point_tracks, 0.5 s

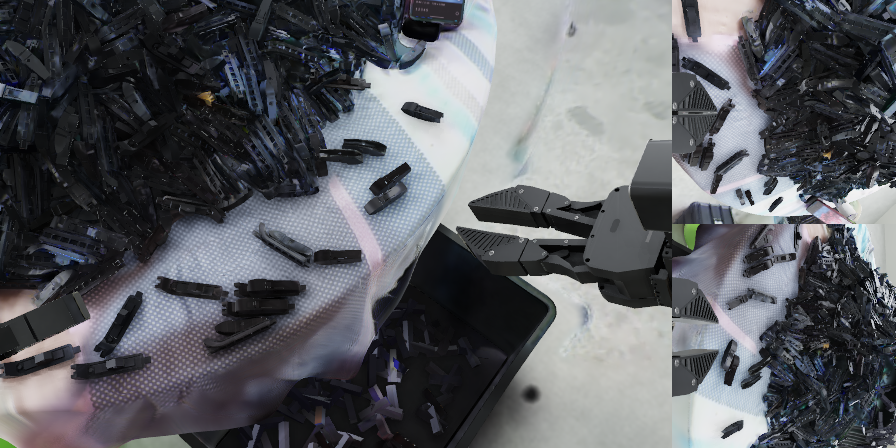R 136 1 611, -70 -12 71, 48 -81 34, 25. L -233 77 566, 38 -22 90, 81 -38 -44, 0. Camera 650, 0 -47 -89
0: (605.0, 242.5, 0.527)
1: (469.7, 244.4, 0.604)
2: (488.8, 206.3, 0.619)
10: (-56.5, 368.3, 0.458)
11: (78.0, 307.4, 0.561)
12: (63.6, 314.8, 0.570)

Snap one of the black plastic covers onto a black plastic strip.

0: (540.7, 216.9, 0.563)
1: (423.3, 250.7, 0.635)
2: (431.5, 212.2, 0.653)
10: (-18.3, 339.1, 0.494)
11: (111.5, 303.7, 0.594)
12: (99.5, 314.3, 0.603)
